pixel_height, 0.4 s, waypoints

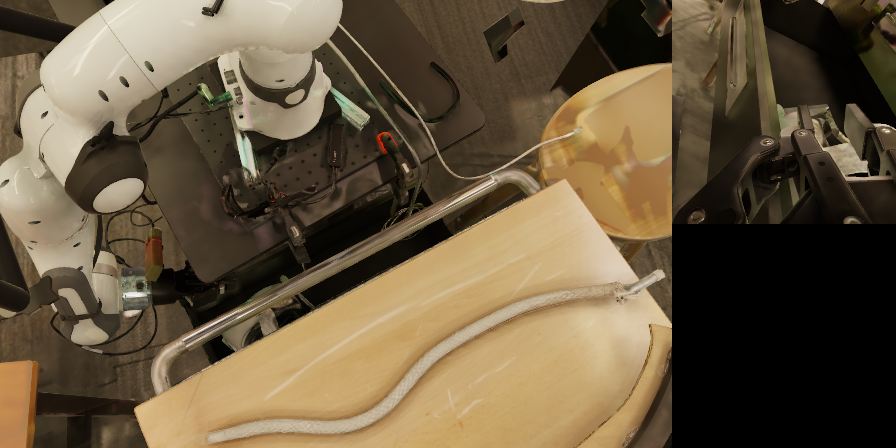R -229 1189 283, 94 28 17, 30 -55 -78, 30. Camera 1514, 0 95 33, 100 0 0

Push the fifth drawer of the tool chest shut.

R227259294500514507470
